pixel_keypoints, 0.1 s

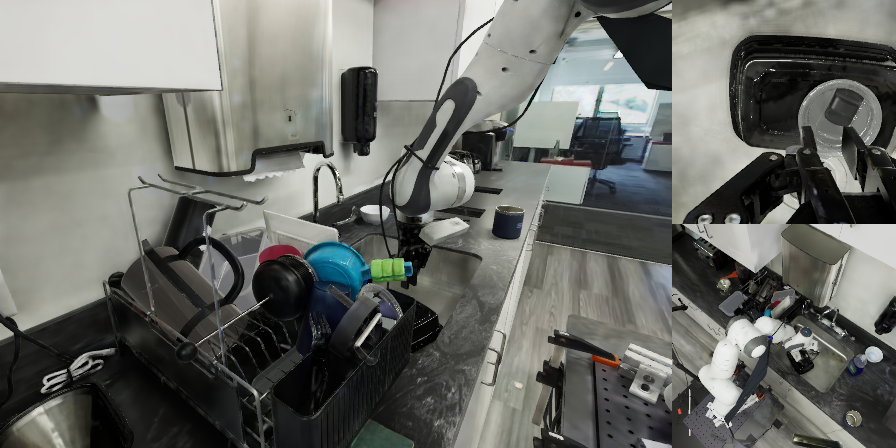R 187 149 836, 1 94 33, -80 20 -57, 26. Camera 437, -1 -94 -34

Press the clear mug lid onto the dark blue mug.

R574532525576592522566598529
